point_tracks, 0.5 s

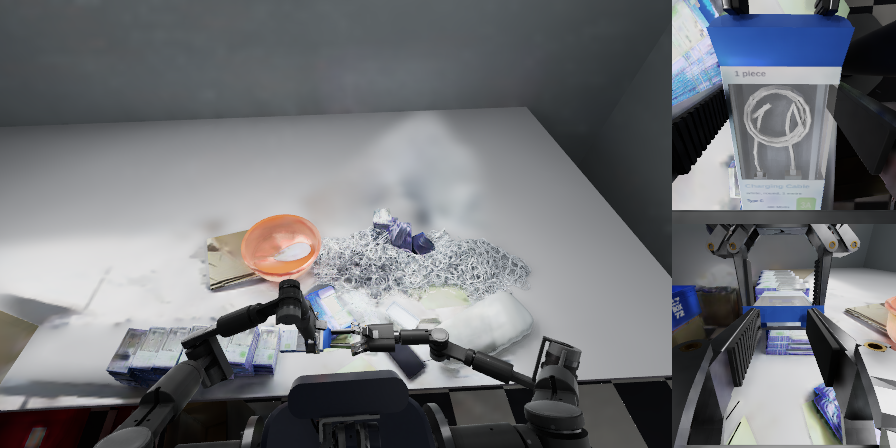R -4 374 1117, -99 6 10, 3 -74 68, 37. L -62 386 1132, 18 66 73, -2 74 -67, 69. Camera 1280, -1 -67 -74
0: (371.7, 338.0, 1.105)
1: (334.5, 347.5, 1.098)
2: (335.0, 330.5, 1.137)
10: (308.8, 324.6, 1.045)
11: (316.6, 354.3, 1.103)
12: (318.0, 328.2, 1.162)

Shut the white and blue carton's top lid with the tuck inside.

0: (368.0, 338.2, 1.107)
1: (330.8, 347.7, 1.100)
2: (331.5, 330.9, 1.139)
10: (309.6, 325.3, 1.044)
11: (317.6, 354.2, 1.103)
12: (318.9, 329.8, 1.159)
